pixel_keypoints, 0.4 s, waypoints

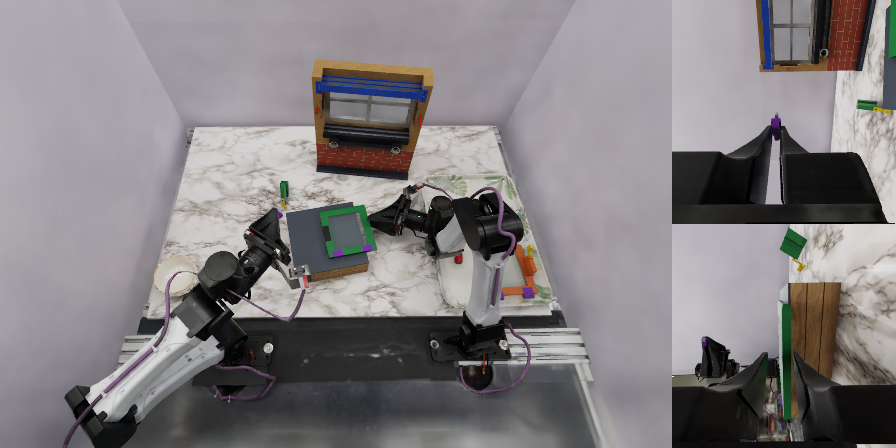R 106 -14 1011, -93 -29 24, 8 48 88, 27. L -133 -17 772, 56 -71 42, -1 51 86, 9. Camera 949, 0 -50 -87

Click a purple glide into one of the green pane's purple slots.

R577513504537490508536500500 L403549500441492495439485505
